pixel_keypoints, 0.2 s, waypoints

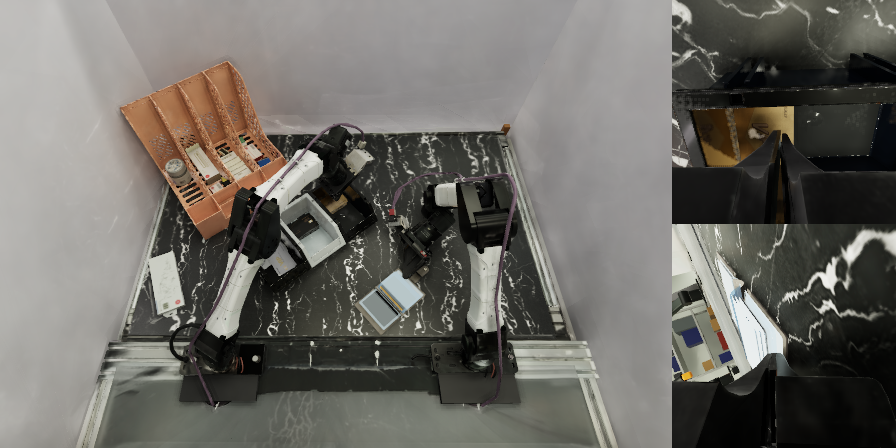R 189 134 1022, -69 69 19, 41 17 89, 0. L 7 -84 1102, 33 26 91, 60 68 -42, 0. Camera 962, -2 -51 -86

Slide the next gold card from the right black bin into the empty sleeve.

R600528503567572505569572505 L486436500502462500498456501
